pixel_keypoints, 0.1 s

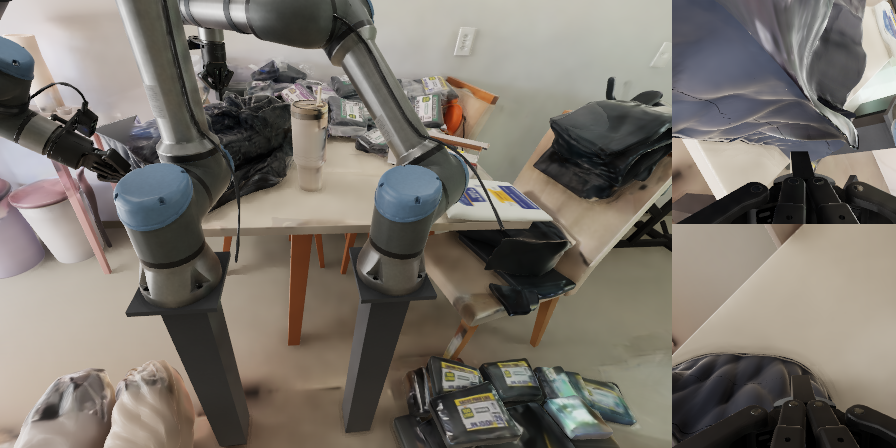R -407 -442 1069, -11 78 62, 59 -45 67, 0. L -473 -103 744, 74 42 52, 66 -31 -68, 0. Camera 497, 6 -80 -59

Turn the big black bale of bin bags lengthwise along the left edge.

R382249503382308498389305505 L245393505302431498300438505
